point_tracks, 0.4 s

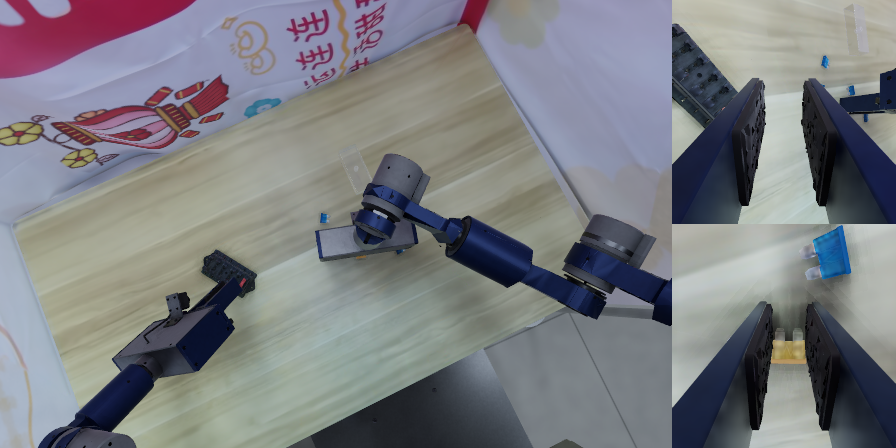R 46 45 860, -1 15 99, 99 -15 3, 16. L -175 106 727, 38 -46 80, 79 -28 -54, 18. Camera 868, 1 -16 -99
0: (364.5, 240.7, 0.741)
1: (350.7, 249.0, 0.859)
2: (369.4, 246.1, 0.860)
10: (177.8, 339.4, 0.631)
11: (235.4, 287.6, 0.717)
12: (219.6, 292.4, 0.738)

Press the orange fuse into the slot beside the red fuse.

0: (364.6, 240.9, 0.737)
1: (351.5, 249.2, 0.856)
2: (368.1, 246.6, 0.857)
10: (177.7, 339.3, 0.631)
11: (235.2, 287.6, 0.717)
12: (219.6, 292.3, 0.737)
